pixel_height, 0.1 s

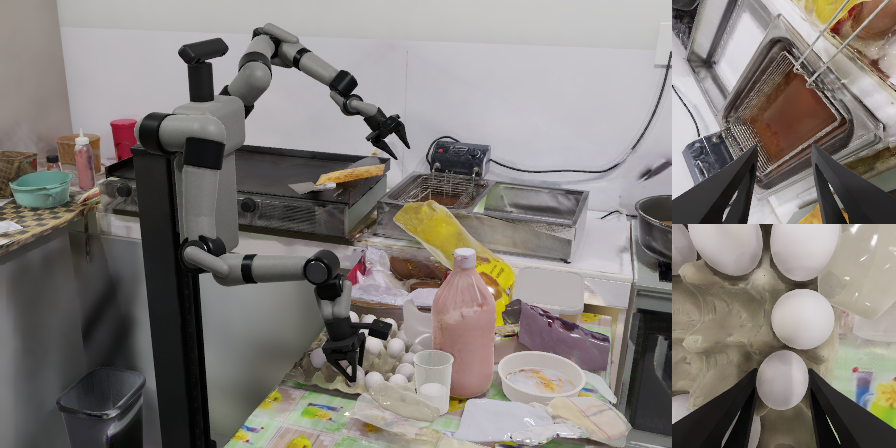R 40 846 1389, 29 95 -9, -31 0 -95, 40. L 182 521 2024, 62 78 -5, -75 58 -34, 45. Camera 888, 0 34 94, 100 0 0

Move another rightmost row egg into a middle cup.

R355358074499500498495 L401151367500500500501
